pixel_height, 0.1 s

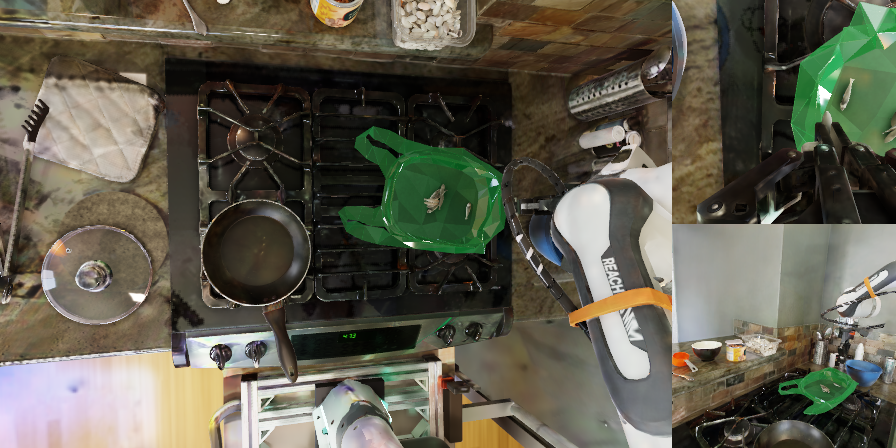R 493 597 24, 0 100 0, -100 0 -6, 6. Camera 770, 21 98 -1, 98 -21 0

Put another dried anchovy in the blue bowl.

R541209173500505500494
